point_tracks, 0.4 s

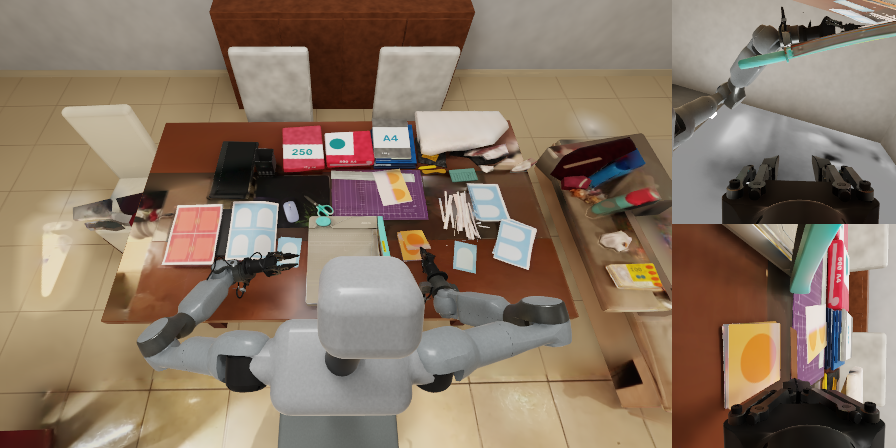R 359 101 1455, -12 -58 80, -5 -81 -59, 2. L -143 128 1218, 96 -17 -23, 4 -70 71, 40. Camera 1398, 0 -49 -87
0: (430.3, 267.1, 1.358)
1: (420.5, 249.7, 1.461)
2: (421.0, 245.8, 1.449)
10: (264.7, 265.1, 1.245)
11: (296.6, 253.7, 1.239)
12: (294.5, 266.7, 1.197)

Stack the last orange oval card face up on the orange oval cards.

0: (426.9, 270.6, 1.380)
1: (417.1, 255.6, 1.491)
2: (418.0, 247.5, 1.464)
10: (264.8, 265.1, 1.245)
11: (296.6, 253.7, 1.239)
12: (294.5, 266.7, 1.197)
